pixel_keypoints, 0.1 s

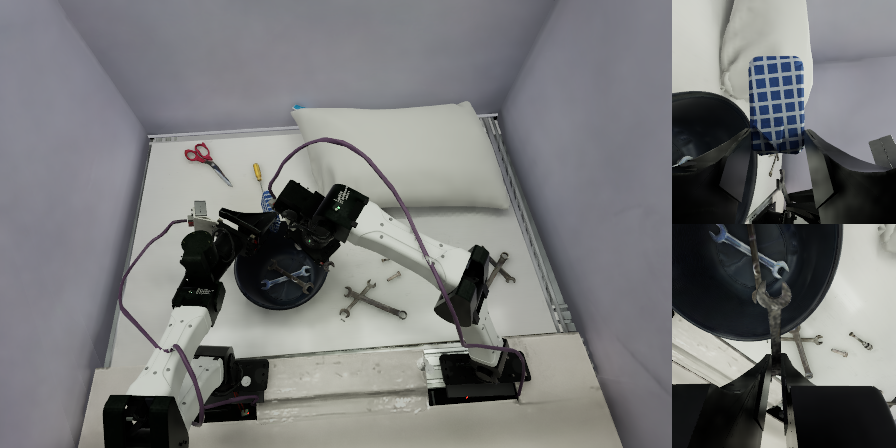R -38 72 839, -26 26 93, 65 -66 37, 10. L -160 -5 879, 40 -69 60, 27 -54 -80, 52. Camera 969, -1 -47 -88

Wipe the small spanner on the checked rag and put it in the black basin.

R482539516467559516473550511 L395549506422486528421498490
